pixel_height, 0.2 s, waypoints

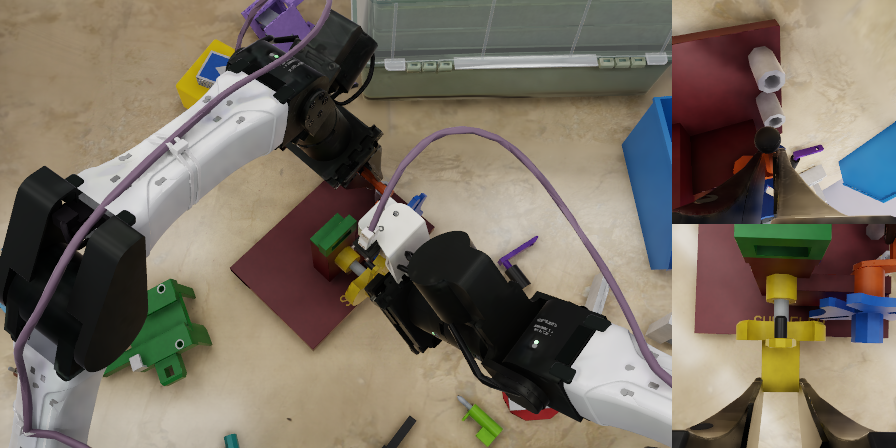R 56 763 219, -52 69 50, 68 -1 73, 28. L 26 765 371, 26 95 17, 66 -30 69, 10. Camera 849, -1 93 38, 100 1 0

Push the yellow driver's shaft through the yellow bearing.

R392296085499500500472 L367176084500500500490
